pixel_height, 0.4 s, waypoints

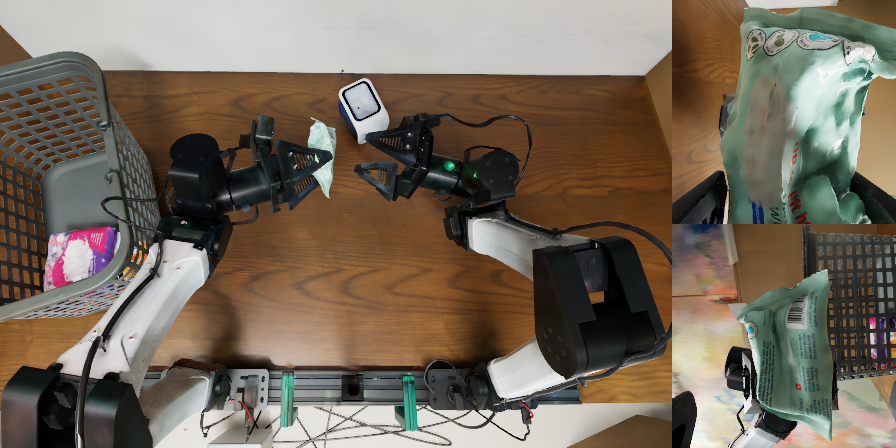R 57 516 298, -97 -11 20, -12 99 -2, 92. L -17 508 272, 92 13 36, 13 -99 2, 57. Camera 789, 1 94 33, 100 -1 0

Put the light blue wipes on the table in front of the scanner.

R326147278496501500499 L321168279500500500495
